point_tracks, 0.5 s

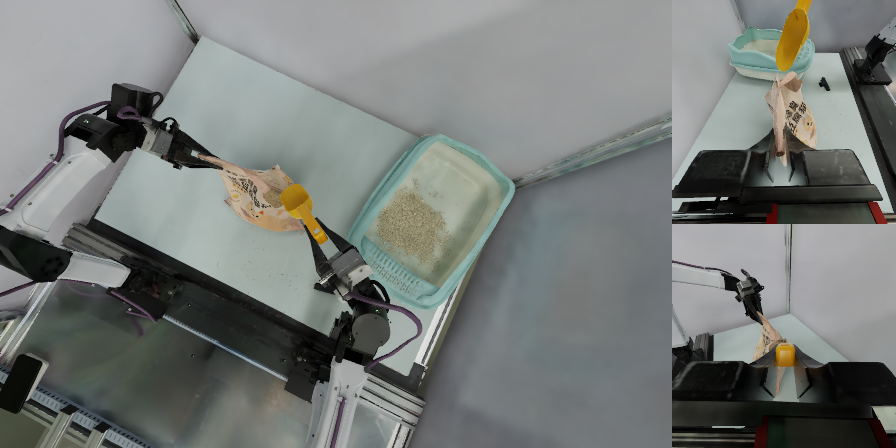R -41 6 535, -57 -82 -7, 82 -57 6, 21. L -280 -144 673, 94 31 14, -31 95 -3, 11. Camera 907, 1 -11 -99
0: (350.3, 278.9, 0.543)
1: (305.2, 233.7, 0.534)
2: (323.2, 221.1, 0.536)
10: (165.4, 145.1, 0.656)
11: (215.3, 169.2, 0.673)
12: (219.6, 156.7, 0.674)

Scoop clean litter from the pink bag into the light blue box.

0: (351.0, 281.6, 0.541)
1: (309.8, 233.4, 0.535)
2: (318.5, 227.2, 0.536)
10: (164.4, 149.0, 0.655)
11: (214.8, 171.3, 0.671)
12: (217.8, 163.5, 0.673)
